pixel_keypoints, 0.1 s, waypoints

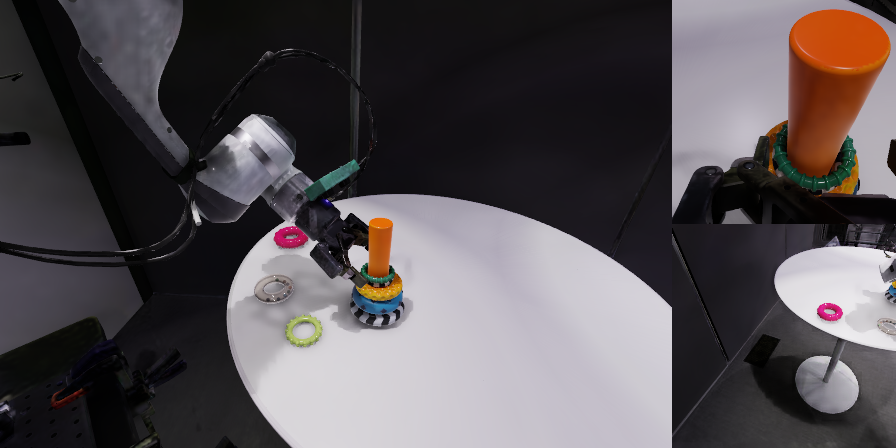R 70 84 528, 74 67 -6, -45 42 -79, 88. Camera 428, -2 -88 -48

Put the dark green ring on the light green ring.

R495507513552549516534598520
